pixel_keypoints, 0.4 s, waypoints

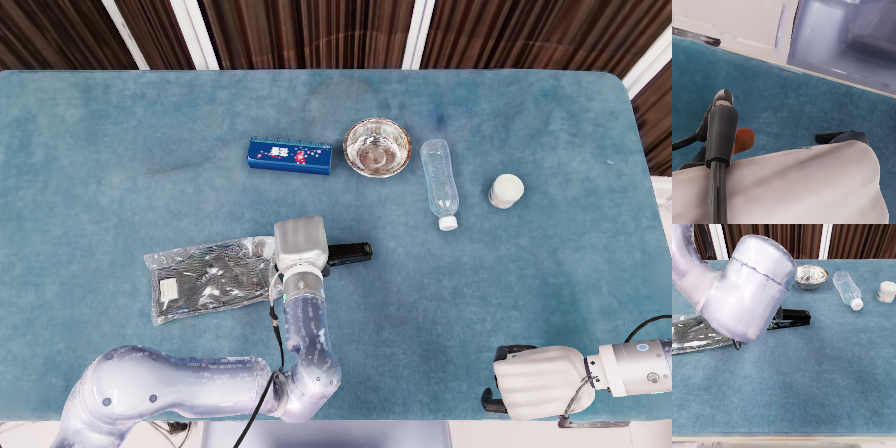R 252 229 679, 3 35 94, -97 25 -7, 55, tips 1 87 127, -9 133 150, -15 76 83, -32 81 78, -49 78 72. L -24 53 834, 43 24 87, -18 -92 35, 27, tips 5 93 117, 25 119 142, 24 81 83, 41 86 74, 58 82 68. Camera 843, 0 -35 -94

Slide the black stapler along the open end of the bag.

R705732500699725500647748500i500500500 L455522501489536495491552506t500500500i500499500
